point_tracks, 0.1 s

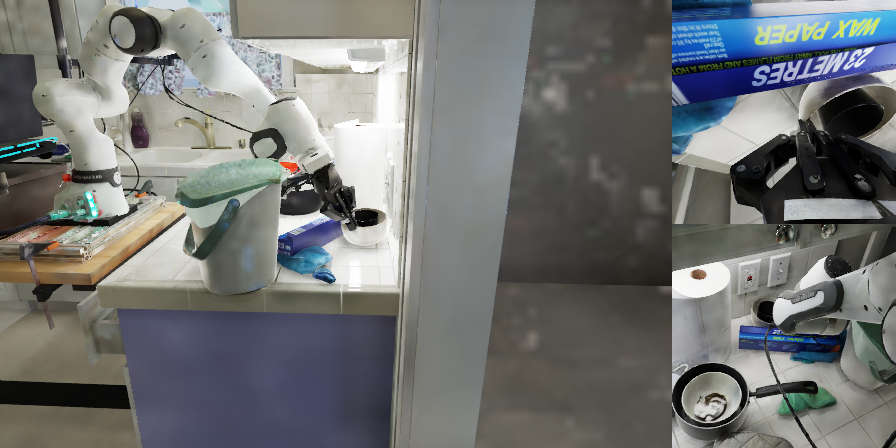R 41 2 1045, 48 85 22, 53 -48 70, 3. Camera 396, 0 -95 -32
0: (329.0, 183.3, 1.019)
1: (349.9, 227.1, 1.038)
2: (354.5, 222.8, 1.053)

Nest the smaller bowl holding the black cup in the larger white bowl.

0: (326.4, 170.5, 1.014)
1: (348.8, 214.1, 1.031)
2: (352.9, 210.4, 1.045)
